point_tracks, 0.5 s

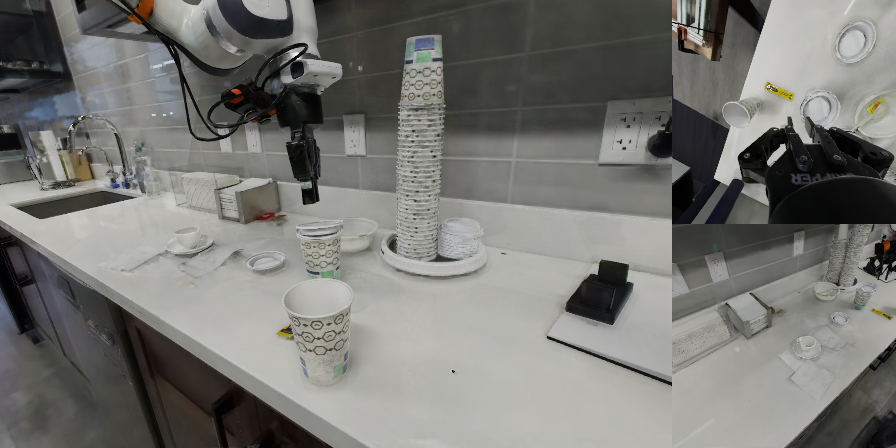R -44 -48 571, 11 99 12, 14 -14 98, 28. Camera 332, -7 -94 -32
0: (301.7, 124.6, 0.557)
1: (307.3, 196.7, 0.548)
2: (313.5, 195.2, 0.595)

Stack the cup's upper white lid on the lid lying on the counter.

0: (304.1, 146.3, 0.570)
1: (309.7, 216.9, 0.561)
2: (315.5, 214.0, 0.608)
